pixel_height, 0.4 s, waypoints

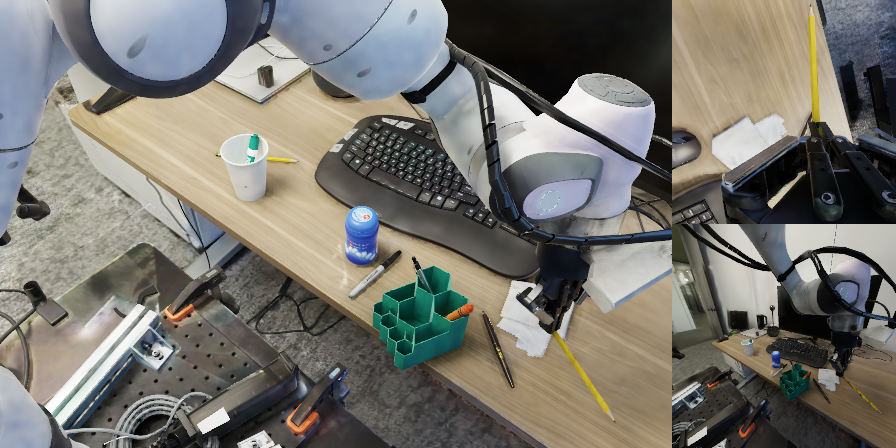R 276 666 448, 4 99 -10, -84 -2 -53, 6. Camera 817, -1 73 69, 100 1 0

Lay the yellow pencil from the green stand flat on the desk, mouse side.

R563371070479479481494
